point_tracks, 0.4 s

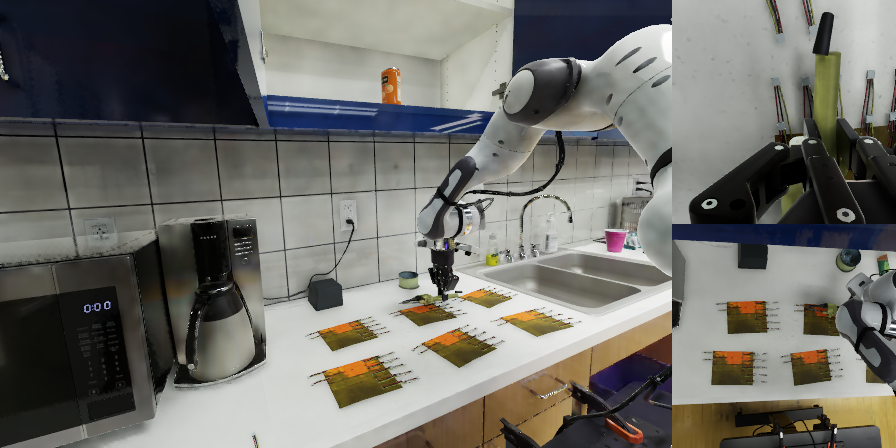R 364 244 922, 6 99 12, 26 10 -96, 18. Camera 424, -5 -99 -13
0: (442.4, 261.4, 0.908)
1: (439.4, 293.8, 0.940)
2: (446.5, 297.8, 0.904)

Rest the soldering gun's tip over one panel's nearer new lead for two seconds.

0: (449.4, 263.7, 0.896)
1: (447.4, 297.2, 0.921)
2: (451.2, 299.5, 0.901)
